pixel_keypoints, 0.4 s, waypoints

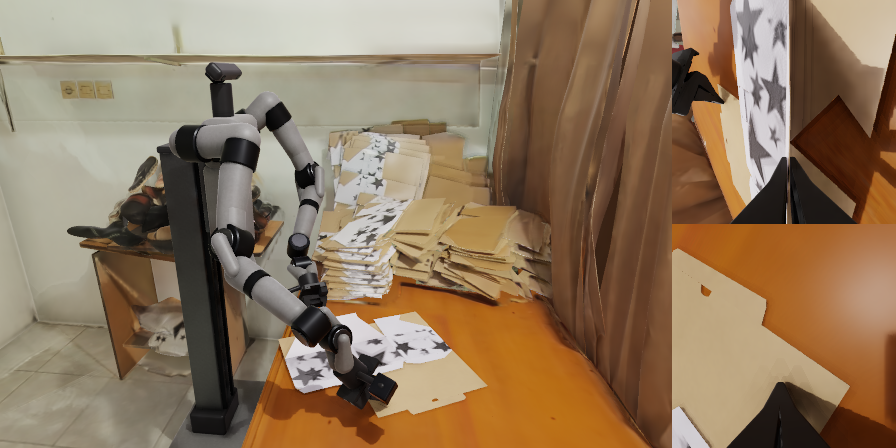R 102 379 905, 64 69 34, -56 72 -40, 0. L -44 260 1117, 27 81 -52, -21 58 79, 2. Camera 681, 0 -94 -34

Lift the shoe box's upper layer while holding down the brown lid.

R511716502548757503544770503 L474569488484629484485627490
